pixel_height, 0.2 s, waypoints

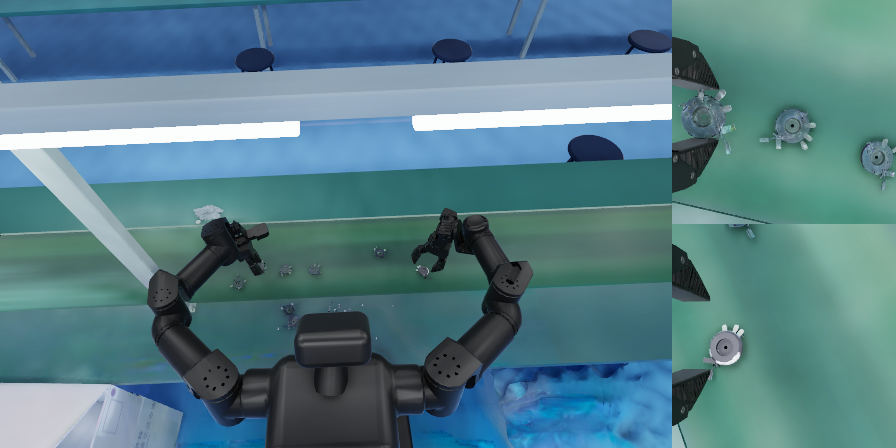R 300 1259 674, -18 98 0, 89 17 -41, 65. L -336 1272 681, 18 98 1, 30 -5 -95, 47. Camera 1324, -2 82 57, 100 3 0

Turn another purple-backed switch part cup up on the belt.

R426267049500501484501 L258268040499502515481
